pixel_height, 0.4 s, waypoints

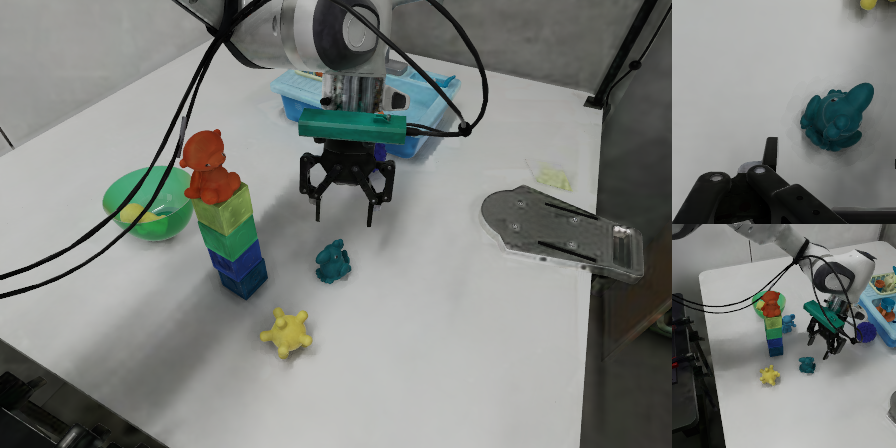R 17 457 442, -5 92 -40, -99 1 14, 76. Camera 556, 1 72 69, 100 -1 0

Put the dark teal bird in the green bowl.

R339221098503497500501
